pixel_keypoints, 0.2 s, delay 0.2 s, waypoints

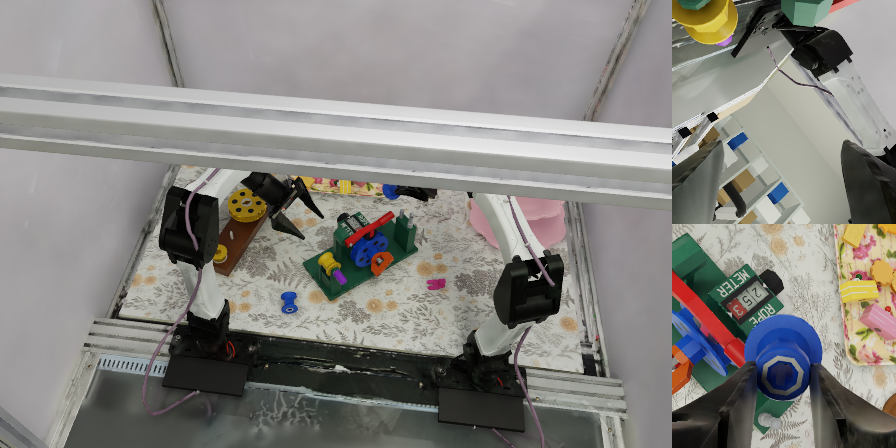R 141 -86 1296, -83 4 56, 17 -94 31, 27. L -60 -1 1337, 74 56 37, 65 -73 -20, 60. Camera 1262, 0 -62 -78

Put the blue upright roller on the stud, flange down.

R617420525574454535575444531 L439463536486498536459536527
